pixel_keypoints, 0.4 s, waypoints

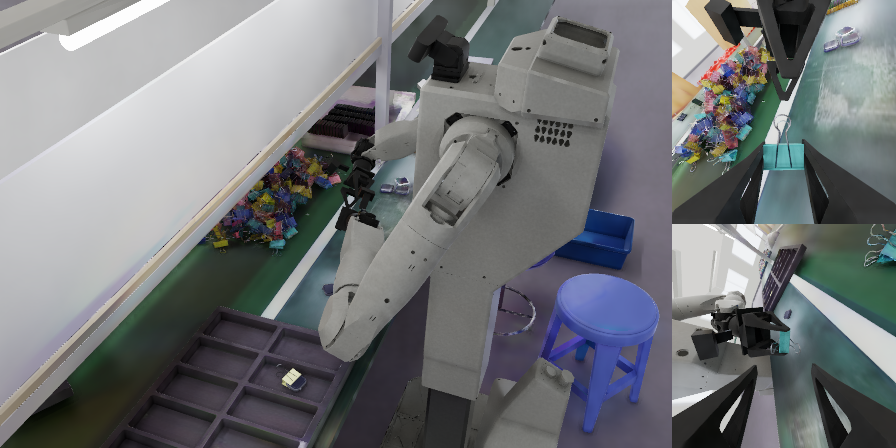R 54 -73 2205, -21 78 -59, -39 48 78, 64. L 38 -10 2155, -20 -8 98, 91 34 21, 42. Camera 1304, 0 -83 -56

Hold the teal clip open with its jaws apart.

R525422498523454497511477500 L521496498515492496508488500
